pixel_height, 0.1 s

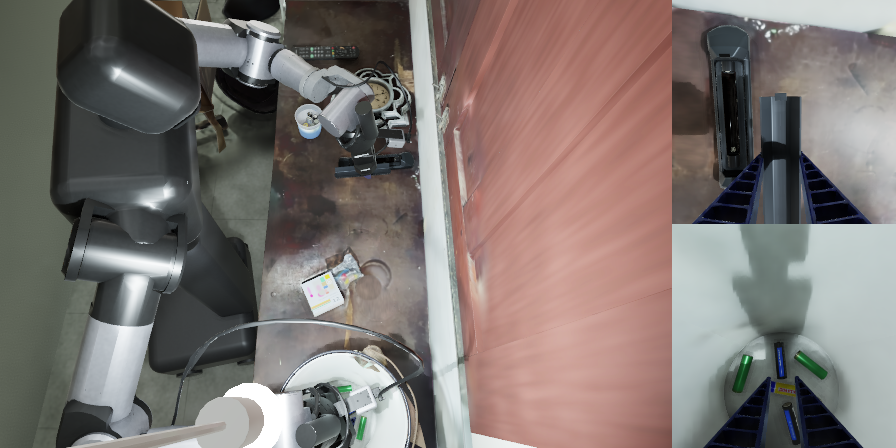R 31 1013 -22, 44 89 13, 40 -6 -91, 26. L 89 1039 581, 28 96 -2, 9 -4 -99, 35. Camera 1117, 0 93 38, 100 0 0

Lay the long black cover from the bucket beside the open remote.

R351412096500500500499 L369171074502500501465
